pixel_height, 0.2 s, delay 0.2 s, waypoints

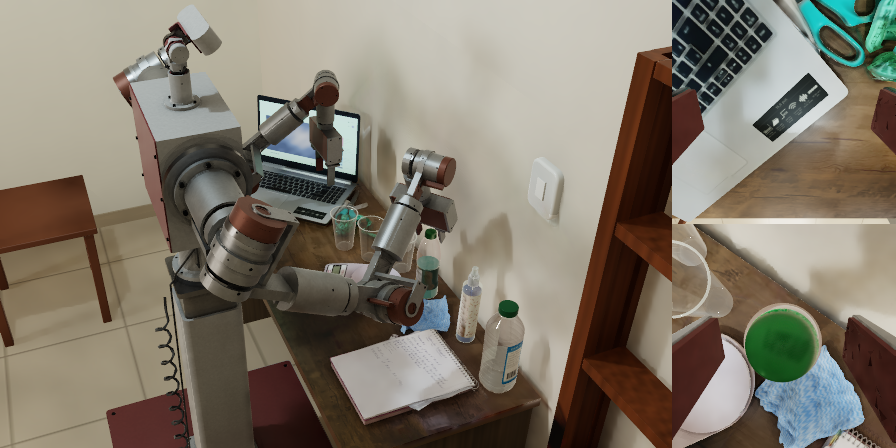R 239 1137 1620, 24 90 36, 84 -1 -54, 58. L -33 1195 2011, -1 100 -1, 38 0 -93, 84. Camera 1335, 0 56 83, 100 0 0

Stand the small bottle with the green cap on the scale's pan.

R430233199500499501493 L325174140
